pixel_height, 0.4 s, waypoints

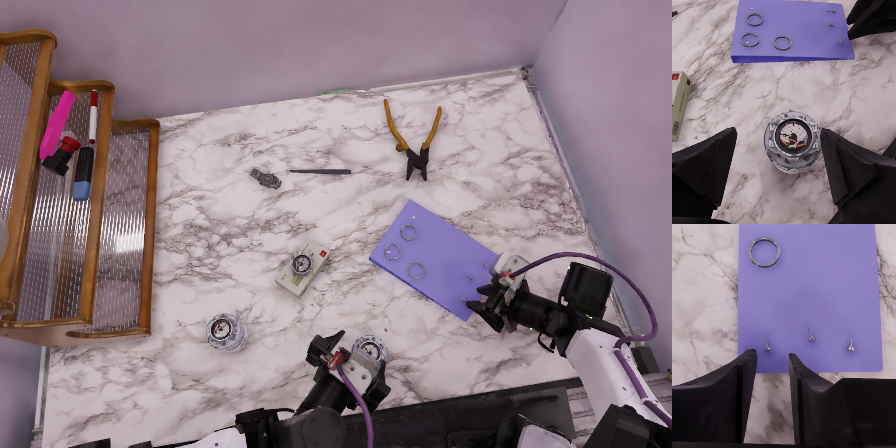R 256 844 205, -69 52 51, 59 0 81, 29. L 31 784 100, 56 27 79, 81 3 -58, 78. Camera 891, -1 92 39, 100 1 0

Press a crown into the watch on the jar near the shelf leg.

R475299047502497505499 L370349124503499494500
